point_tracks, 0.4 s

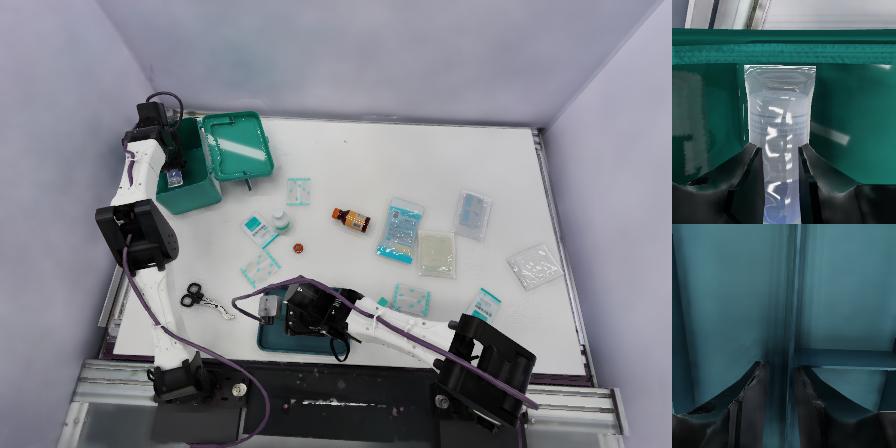R -64 232 817, -49 34 81, 3 -91 40, 17. L -466 -162 985, -33 -5 94, 93 -21 31, 21. Camera 866, 0 -39 -92
0: (333.4, 315.6, 0.720)
1: (308.6, 329.9, 0.810)
2: (309.6, 313.7, 0.825)
10: (167.6, 162.6, 0.871)
11: (181.0, 166.3, 0.991)
12: (165.5, 168.6, 0.978)

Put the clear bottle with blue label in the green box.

0: (333.4, 315.5, 0.720)
1: (308.6, 330.0, 0.809)
2: (309.6, 313.6, 0.825)
10: (166.5, 161.8, 0.867)
11: (182.8, 164.8, 0.989)
12: (161.8, 168.0, 0.972)
